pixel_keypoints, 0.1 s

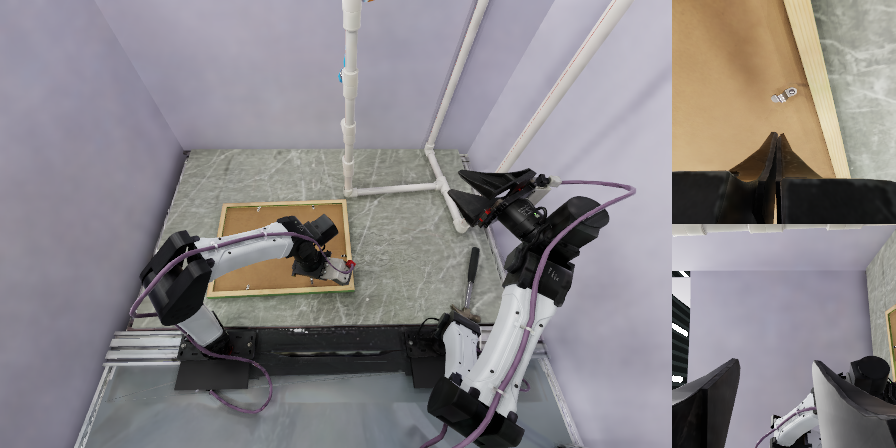R 247 -79 561, -52 -73 44, -2 53 85, 52. L -83 145 839, 20 54 82, -26 83 -49, 0. Camera 855, 2 -52 -86

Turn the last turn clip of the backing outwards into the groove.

R673508500633421500618457500 L462546505473579503475570503
